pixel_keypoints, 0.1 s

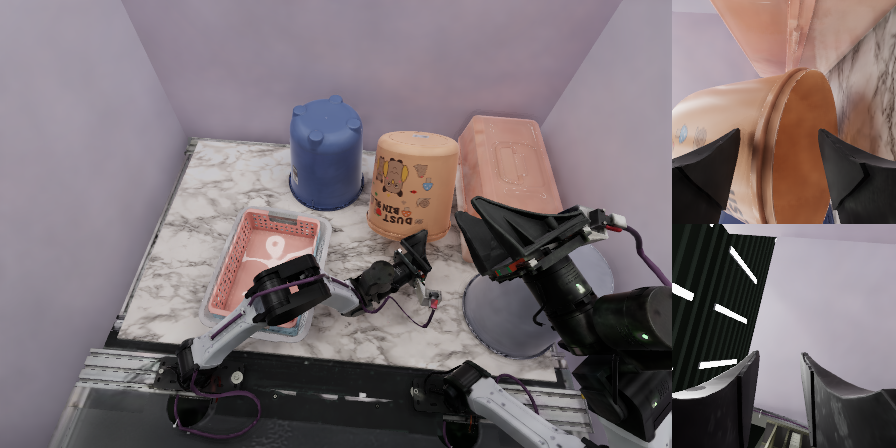R 171 -15 436, -48 -85 20, -16 31 94, 38. L 227 51 951, 83 -48 27, 5 54 84, 75. Camera 939, 2 -54 -84

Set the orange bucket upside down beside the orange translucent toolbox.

R699614499653470505629492495 L546575514575560528583526533
